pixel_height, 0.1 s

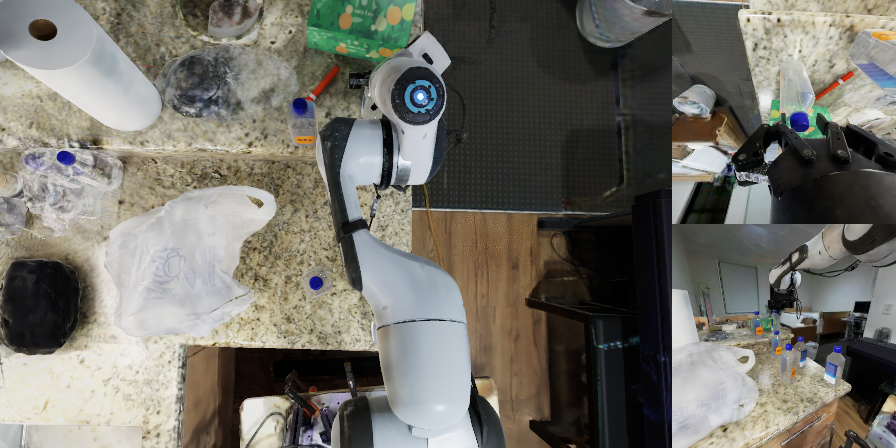R 102 812 385, -2 87 49, -100 -2 0, 57. Camera 1091, 2 99 11, 100 -2 0

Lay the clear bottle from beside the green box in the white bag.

R383077282501503498458
